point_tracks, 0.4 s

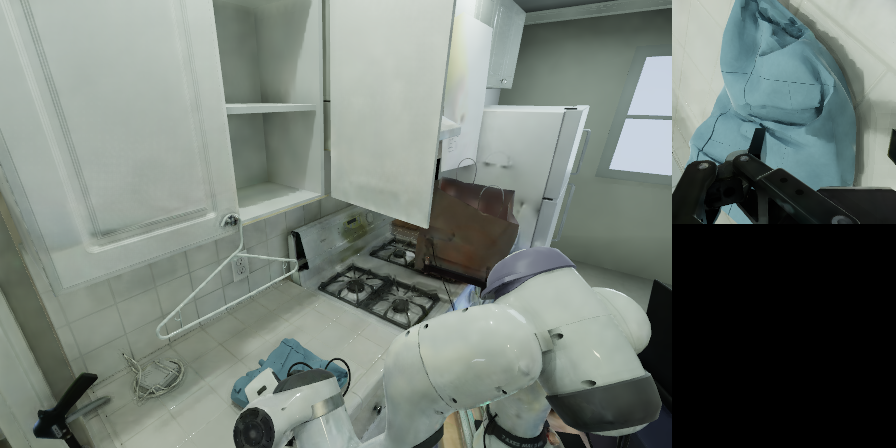R -90 447 779, 9 39 92, -7 92 -38, 87. Camera 777, 0 -92 -38
0: (289.0, 410.2, 0.669)
1: (302.4, 378.6, 0.800)
2: (297.5, 427.6, 0.759)

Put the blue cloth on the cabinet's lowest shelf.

0: (284.0, 412.4, 0.662)
1: (297.6, 381.0, 0.792)
2: (292.0, 430.7, 0.750)
